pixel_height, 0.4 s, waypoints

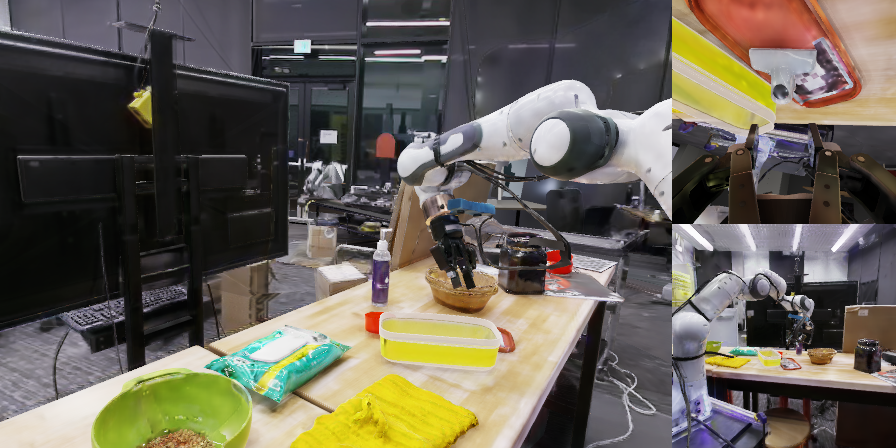R 306 301 926, 20 81 -56, 81 17 55, 44. Camera 420, 1 18 98, 100 -3 0

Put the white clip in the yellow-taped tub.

R459287109499504502501
